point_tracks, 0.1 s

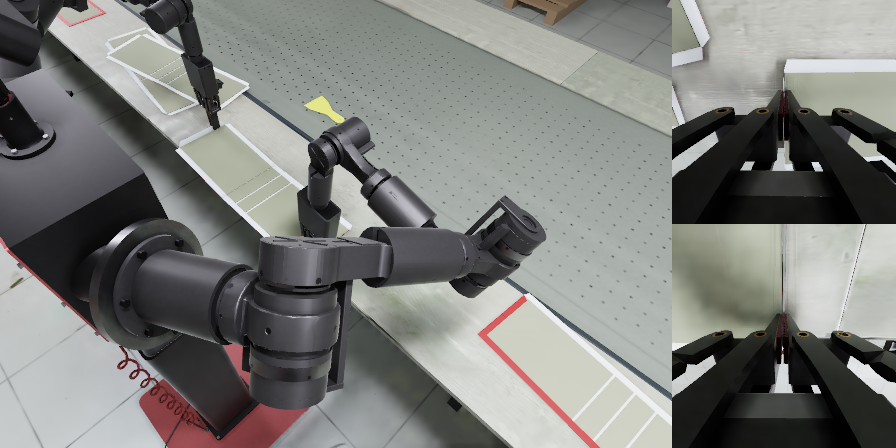R -49 74 1041, -7 54 84, 69 63 -35, 1. L -371 -306 1295, 0 61 80, 69 58 -44, 1. Camera 893, 0 -60 -80
0: (317.5, 228.0, 0.941)
1: (313.0, 251.3, 1.045)
2: (318.9, 257.0, 1.037)
10: (205.2, 90.0, 1.199)
11: (216.7, 125.3, 1.290)
12: (212.8, 122.1, 1.299)

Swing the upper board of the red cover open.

0: (318.4, 229.4, 0.941)
1: (314.3, 253.2, 1.044)
2: (319.9, 258.5, 1.037)
10: (206.3, 92.6, 1.206)
11: (217.2, 127.4, 1.297)
12: (213.5, 124.2, 1.306)
